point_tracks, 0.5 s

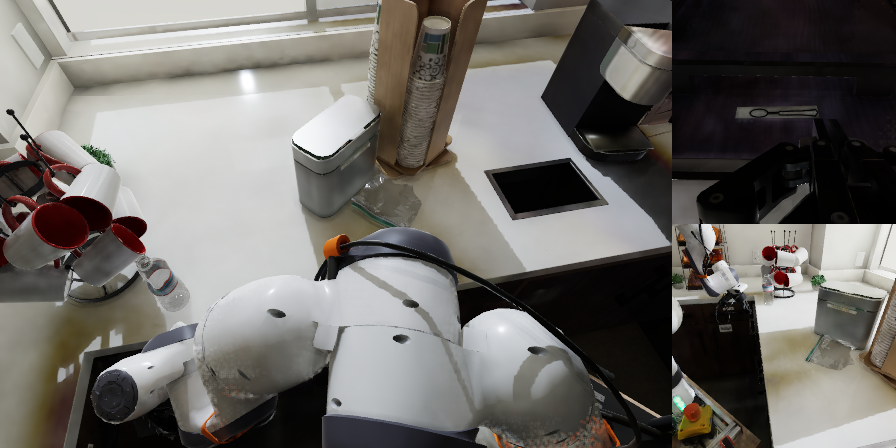R -323 300 828, -6 20 98, -98 16 -10, 7. Camera 789, -1 -59 -81
0: (174.7, 365.7, 0.711)
1: (200.4, 354.8, 0.830)
2: (188.0, 357.1, 0.827)

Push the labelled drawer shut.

0: (174.2, 361.8, 0.718)
1: (199.7, 351.7, 0.837)
2: (187.3, 353.9, 0.834)
